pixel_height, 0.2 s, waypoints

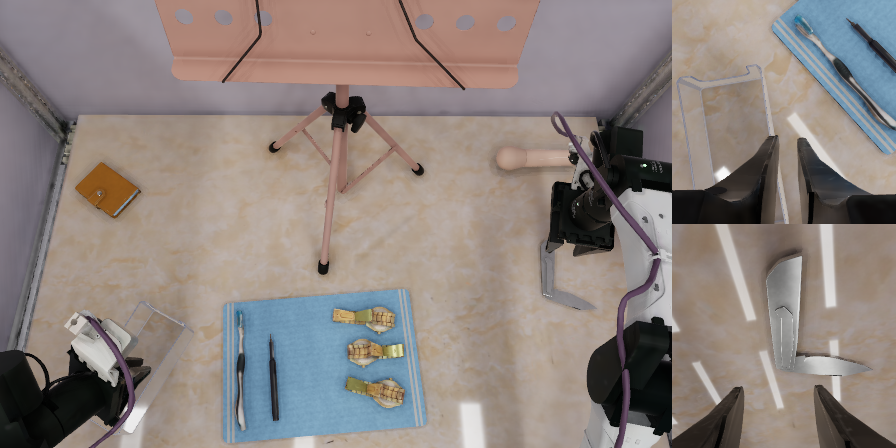R 387 836 308, 3 99 16, 99 -1 -17, 45. L -280 744 95, 47 60 65, 82 -1 -58, 12. Camera 929, 0 92 38, 100 1 0

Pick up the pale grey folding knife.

R557247058499500500501 L140366184500500500499
